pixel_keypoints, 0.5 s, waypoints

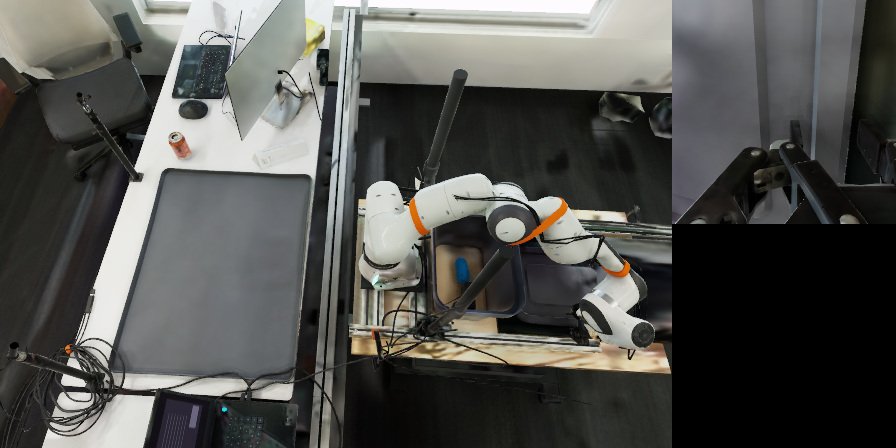R 794 330 1460, 0 12 99, -8 99 -12, 46. Camera 1481, 0 -46 -89

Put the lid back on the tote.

R755652499734629500735664498
